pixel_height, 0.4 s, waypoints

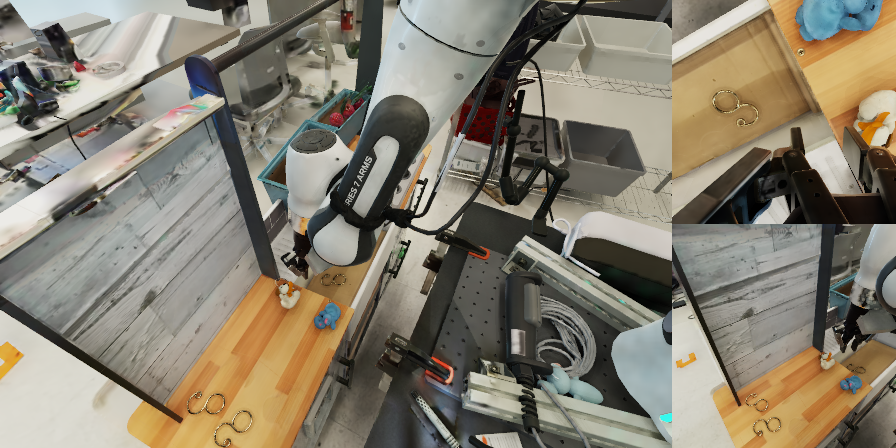R -54 621 426, -6 100 2, -79 -4 -62, 35. Camera 807, 0 74 67, 100 0 0

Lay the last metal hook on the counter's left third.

R339248180500486497488
